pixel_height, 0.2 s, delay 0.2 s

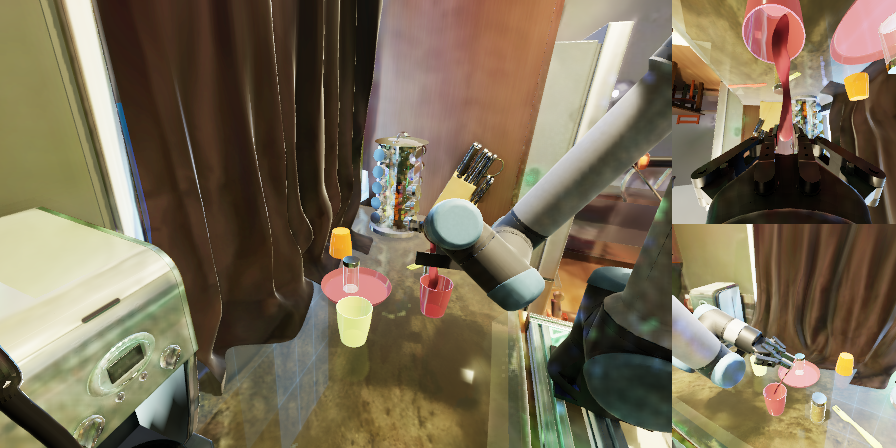R 237 304 699, 21 42 88, -97 -1 24, 22. Camera 504, 0 39 92, 100 -1 0

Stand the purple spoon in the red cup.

R435240173500500500478
